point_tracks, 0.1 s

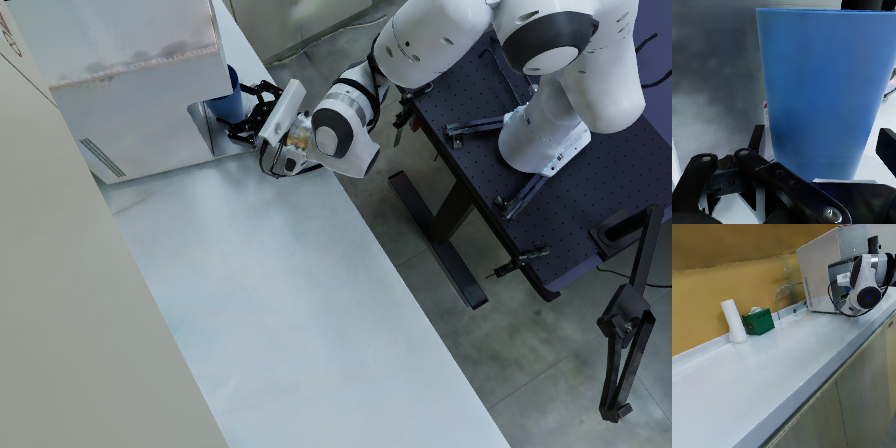R -230 -257 1117, -89 -40 24, 45 -86 25, 88. Camera 1082, 0 -29 -96
0: (276.3, 122.7, 1.088)
1: (215.0, 123.5, 1.104)
2: (240.4, 83.0, 1.131)

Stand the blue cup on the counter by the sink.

0: (271.2, 122.9, 1.092)
1: (210.4, 124.1, 1.109)
2: (235.5, 83.7, 1.135)
